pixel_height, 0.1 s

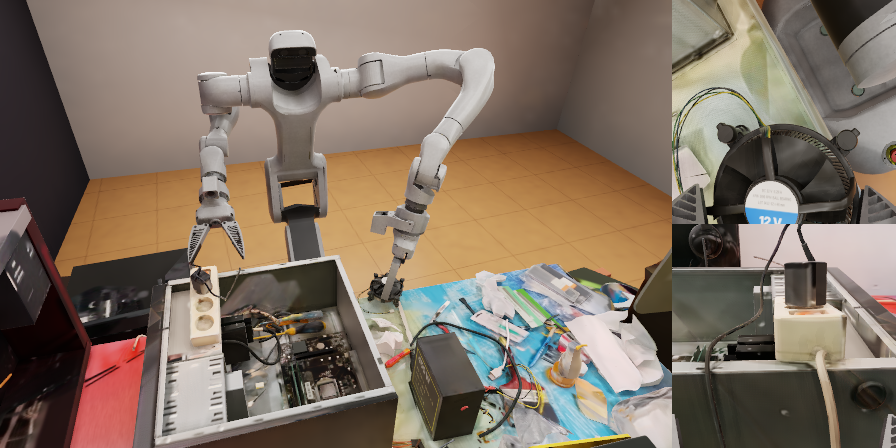R -305 712 888, 19 35 -92, -98 0 -20, 119. L 145 840 922, -23 96 -17, 24 22 94, 94. Base. Camera 896, 0 56 83, 100 0 0

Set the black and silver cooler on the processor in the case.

R217258184 L391278082501500500460 B500500500
